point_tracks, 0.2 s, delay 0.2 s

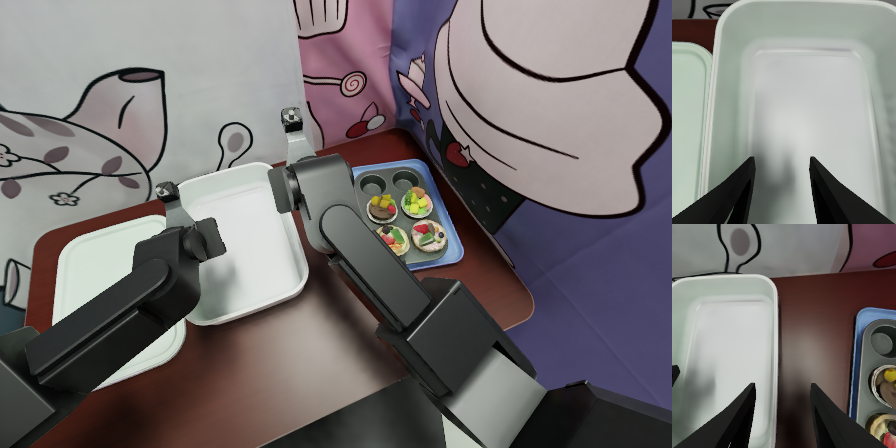R -65 -67 517, -27 -11 96, 94 -26 23, 42. L -254 28 576, -15 -8 99, 94 -32 12, 41. Base. Camera 628, -1 -50 -86
0: (311.6, 183.6, 0.402)
1: (281.0, 189.3, 0.510)
2: (315.4, 181.1, 0.524)
10: (181.9, 248.4, 0.458)
11: (219.8, 233.3, 0.580)
12: (188.3, 243.5, 0.573)
base: (0.000, 0.000, 0.000)

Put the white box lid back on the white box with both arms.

0: (308.1, 180.6, 0.403)
1: (277.6, 187.6, 0.510)
2: (312.5, 180.0, 0.525)
10: (159.0, 263.5, 0.453)
11: (200.6, 244.1, 0.575)
12: (168.1, 254.9, 0.567)
